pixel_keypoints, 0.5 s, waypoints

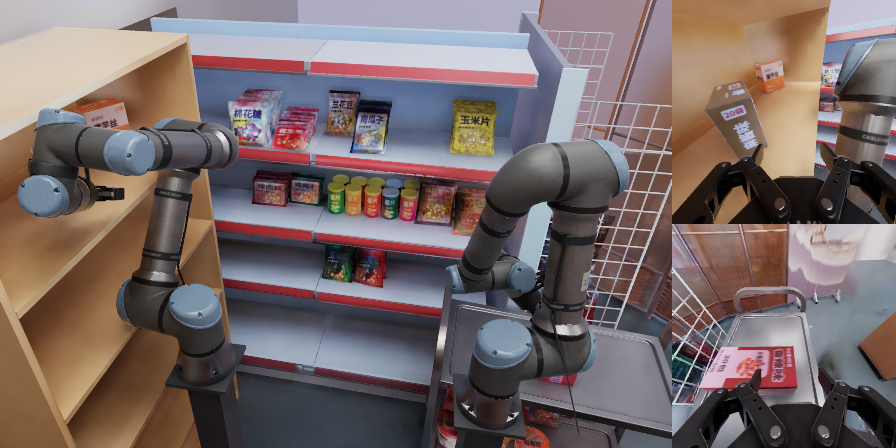R 638 300 1464, 69 70 22, -27 52 -81, 87. L -565 -74 1178, -16 -9 98, 99 1 17, 88. Camera 1272, 0 -84 -54

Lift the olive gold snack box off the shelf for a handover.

R692612500715634502718674497 L237469489275462491228463486
